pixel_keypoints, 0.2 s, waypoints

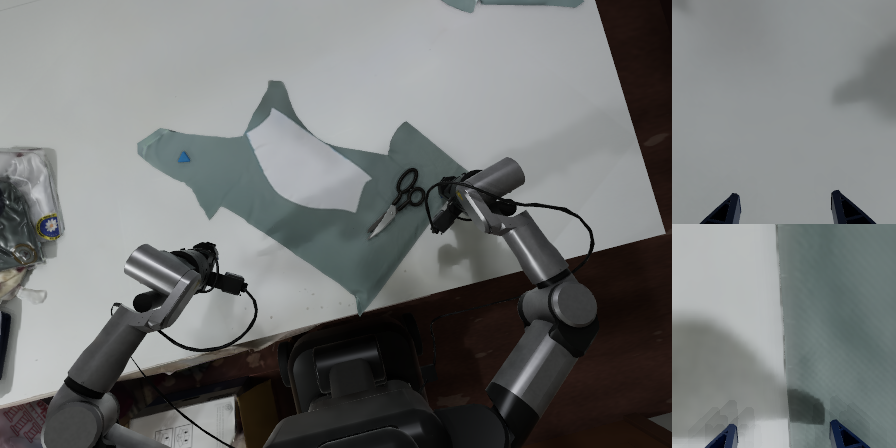R 313 -65 1081, 1 6 100, -77 -63 4, 41. L -314 108 996, -1 6 100, -31 95 -6, 39. Camera 1098, 0 -6 -100

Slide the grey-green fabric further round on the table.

R626454503619472503604454502 L360568500372583500380545500
